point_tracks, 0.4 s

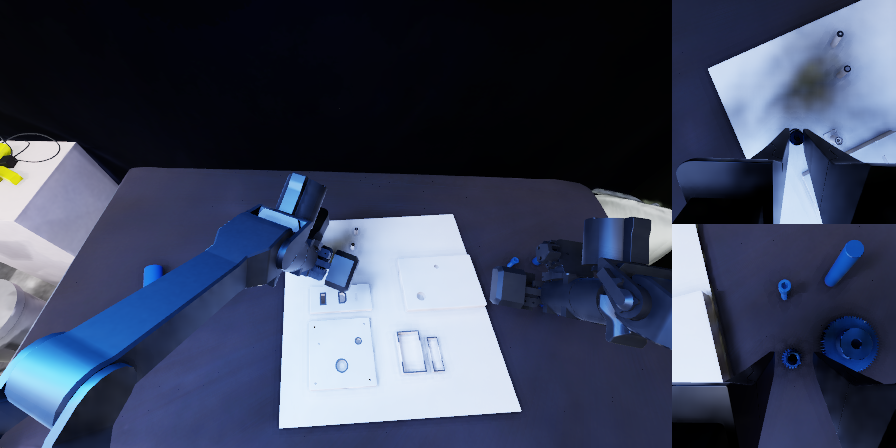R 354 127 519, 10 17 98, 98 17 -13, 35. L -45 69 554, 17 19 97, 92 32 -23, 10. Camera 548, -1 -55 -84
0: (578.4, 299.1, 0.401)
1: (514.1, 290.6, 0.522)
2: (545.9, 296.5, 0.515)
10: (293.6, 253.9, 0.438)
11: (319.9, 262.0, 0.551)
12: (306.2, 256.7, 0.557)

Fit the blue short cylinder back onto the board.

0: (578.5, 299.1, 0.401)
1: (514.1, 290.5, 0.522)
2: (545.9, 296.5, 0.515)
10: (316.8, 266.3, 0.427)
11: (338.8, 272.6, 0.539)
12: (329.6, 267.9, 0.544)
